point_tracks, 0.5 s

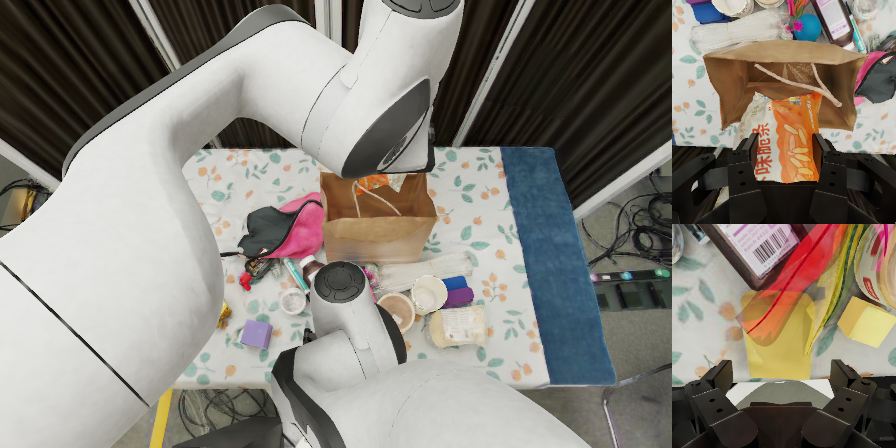R 9 262 770, 1 57 82, 100 5 -5, 85. L 72 -107 604, 3 23 97, -100 4 2, 47. Camera 874, -3 -38 -92
0: (340.3, 332.6, 0.671)
1: (315.1, 350.5, 0.772)
2: (366.3, 353.7, 0.767)
10: (388.9, 120.4, 0.488)
11: (360.1, 158.2, 0.605)
12: (401.6, 156.5, 0.604)

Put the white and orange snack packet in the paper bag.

0: (340.6, 335.8, 0.690)
1: (315.8, 353.0, 0.791)
2: (365.9, 356.1, 0.786)
10: (384.4, 156.9, 0.546)
11: (358.7, 181.6, 0.664)
12: (396.6, 180.1, 0.663)
